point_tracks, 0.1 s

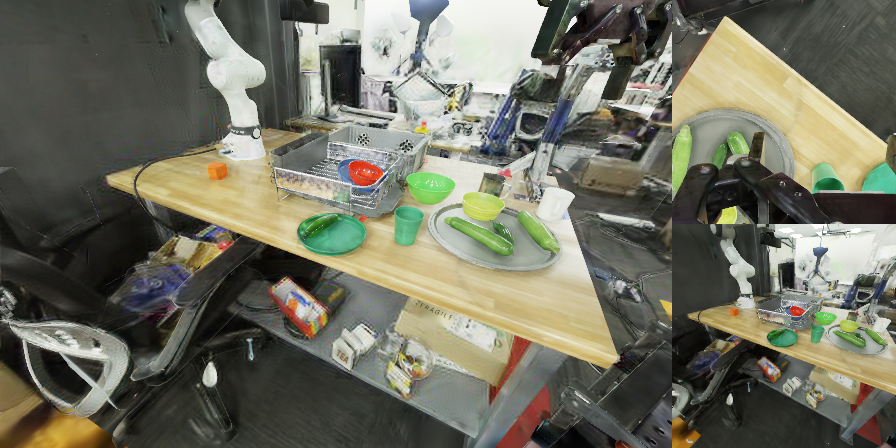R 305 -155 351, 0 88 48, -99 8 -14, 88. Camera 443, 2 -84 -54
0: (625.7, -23.4, 0.294)
1: (614.5, 100.0, 0.359)
2: (540.4, 101.3, 0.344)

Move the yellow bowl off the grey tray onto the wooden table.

0: (617.3, -8.3, 0.317)
1: (607.0, 105.7, 0.382)
2: (537.3, 106.1, 0.366)
